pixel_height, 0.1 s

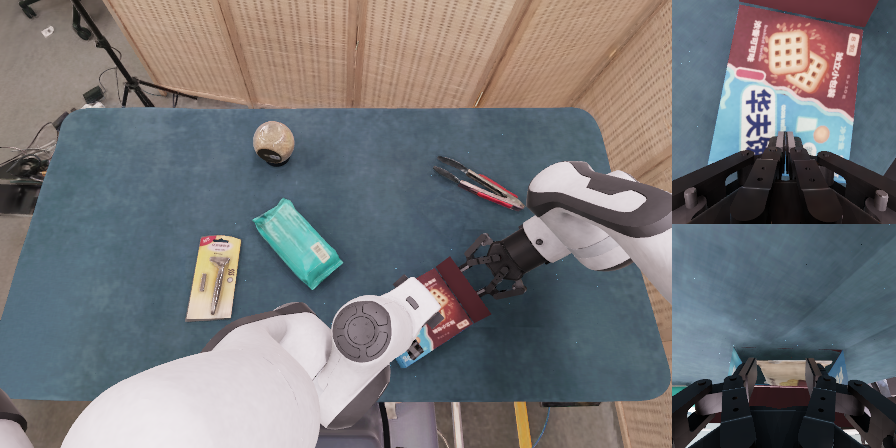R 282 787 172, -62 72 -32, 48 3 -87, 44. L 128 767 78, 29 95 11, 61 -10 -78, 1. Camera 837, 0 93 36, 100 0 0

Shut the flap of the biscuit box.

R487274094506498482510 L399328069500500500499
